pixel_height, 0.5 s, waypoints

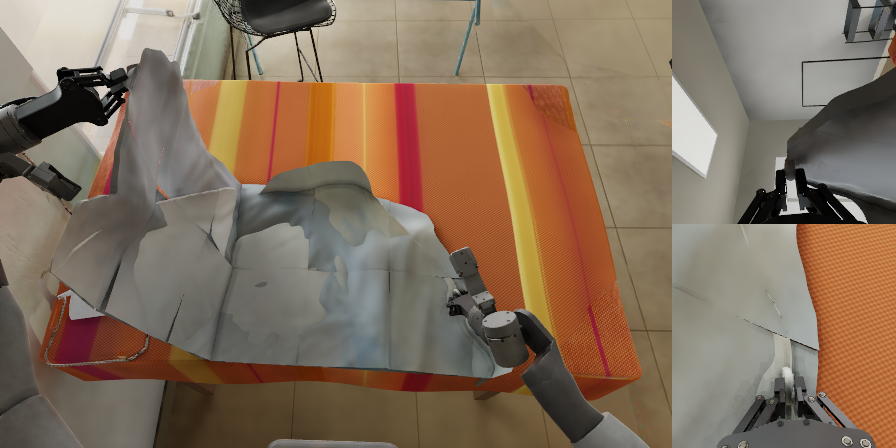R 250 988 346, -6 80 59, 93 -17 33, 9. L -303 451 470, 88 -10 46, 9 100 5, 9. Camera 1013, -2 88 47, 100 3 0

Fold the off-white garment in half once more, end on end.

R408294026500498501491 L200098528502502543491
